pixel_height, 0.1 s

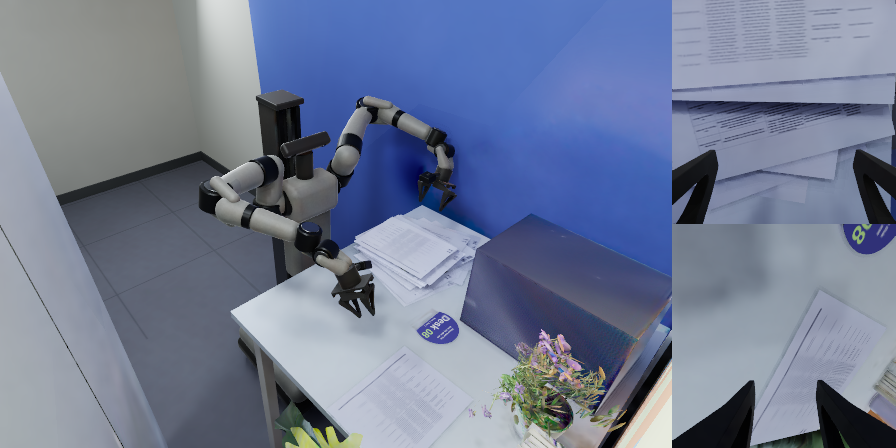R 77 823 795, 42 87 -28, 83 -49 -27, 38. L 340 808 1311, -31 91 -29, -66 1 75, 86. Base. Camera 933, 0 56 83, 100 0 0

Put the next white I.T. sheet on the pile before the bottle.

R367307111501493505499 L431203125500500500504 B500500500
